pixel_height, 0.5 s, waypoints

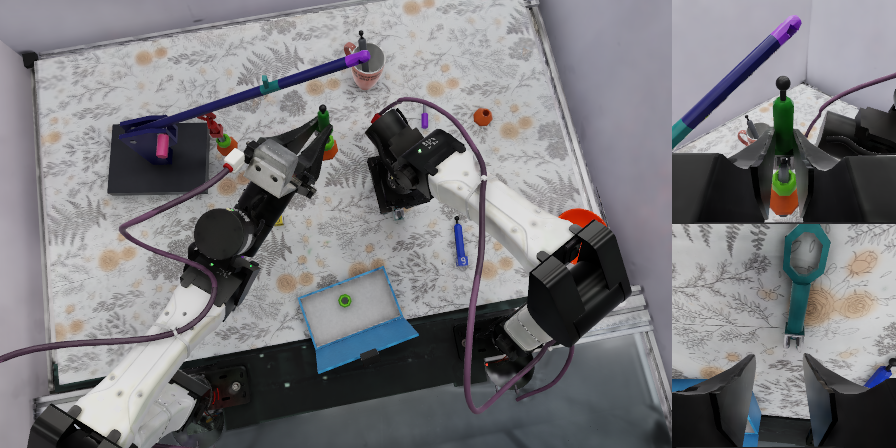R 111 823 193, -11 99 11, 96 7 26, 40. L -24 561 240, 55 -21 81, 83 0 -56, 14. Camera 883, 0 98 18, 100 0 0

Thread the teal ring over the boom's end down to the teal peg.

R398196056487509489501 L320127322500500500486
